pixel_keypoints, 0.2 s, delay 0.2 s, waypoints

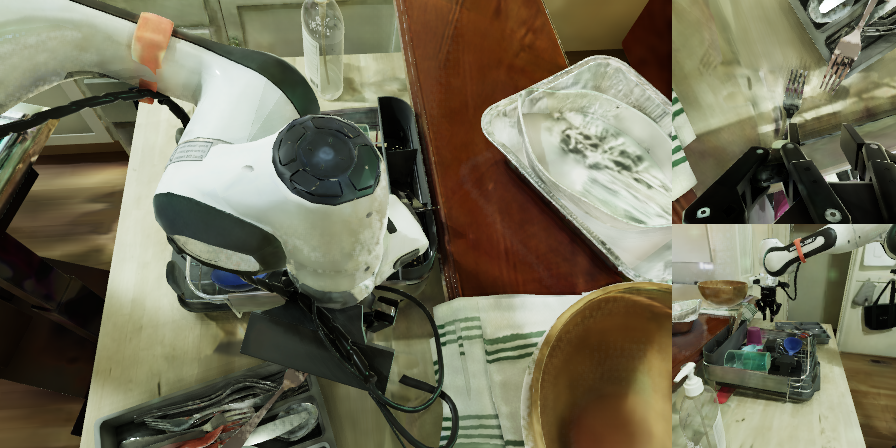R 2 122 607, 2 48 88, -96 -24 16, 37. Camera 752, 0 -46 -89

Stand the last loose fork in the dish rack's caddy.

R512634609532683592491663592
